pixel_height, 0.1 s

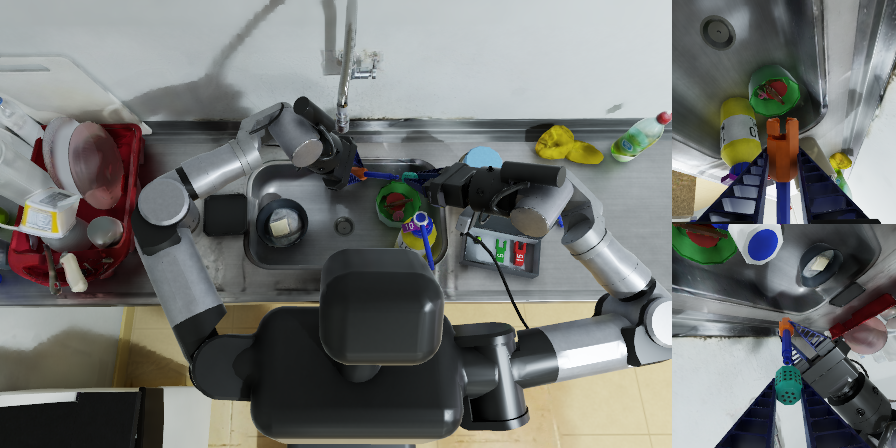R 161 856 404, -65 65 38, -69 -31 -66, 24. L 53 957 466, 46 88 14, 25 -27 93, 28. Camera 1218, 0 94 33, 100 0 0

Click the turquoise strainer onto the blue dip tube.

R410179358500500500476 L359173260500500500472
